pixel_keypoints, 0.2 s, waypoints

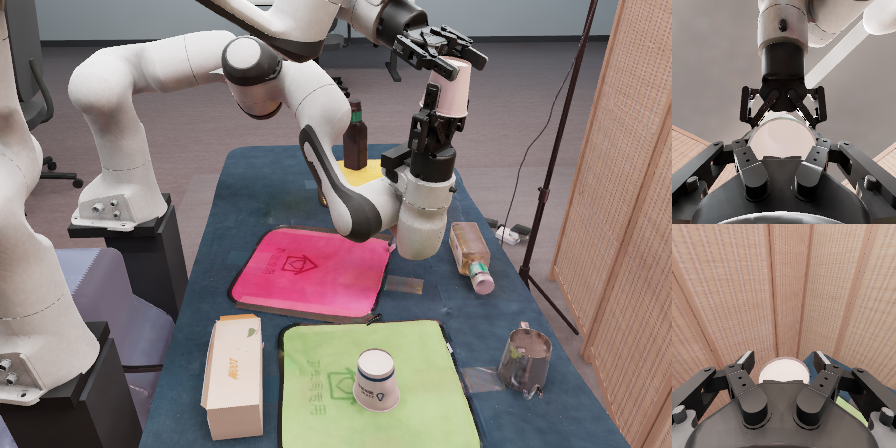R 198 -236 758, 70 61 -37, -67 38 -64, 80. L 174 -218 796, 5 -83 -55, -67 39 -63, 63. Camera 659, 0 -85 -52

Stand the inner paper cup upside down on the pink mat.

R571212498645260496613276500 L597398500595304502621289498
